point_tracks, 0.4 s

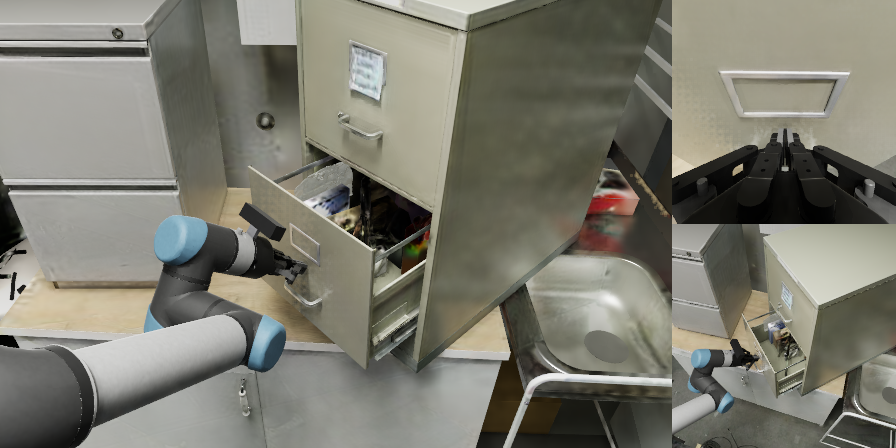R -74 82 1016, 57 21 79, 67 45 -60, 1. Camera 976, 0 -79 -61
0: (253.9, 257.0, 0.921)
1: (293.8, 264.1, 1.022)
2: (300.7, 269.7, 1.010)

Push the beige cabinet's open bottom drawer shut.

0: (267.6, 248.9, 0.935)
1: (306.0, 256.5, 1.036)
2: (312.6, 261.6, 1.024)
